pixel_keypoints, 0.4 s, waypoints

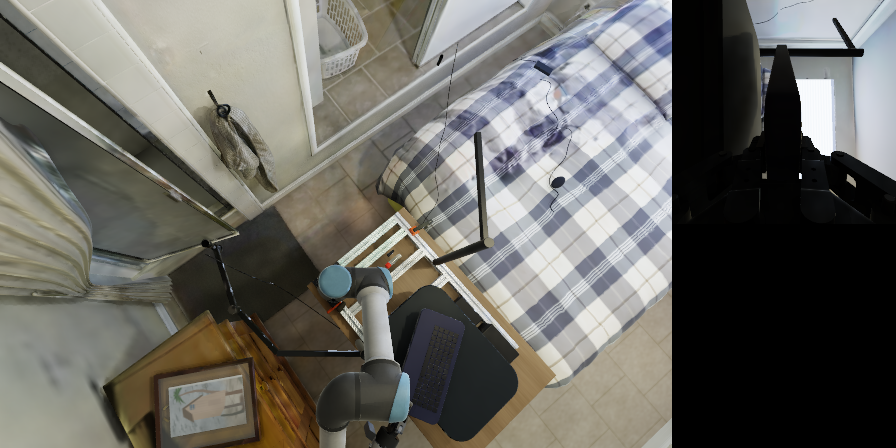R 252 644 1172, 57 -80 18, 0 -22 -98, 23. Camera 1544, 0 -23 -97

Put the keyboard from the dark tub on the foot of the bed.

R601822389623773381626775398
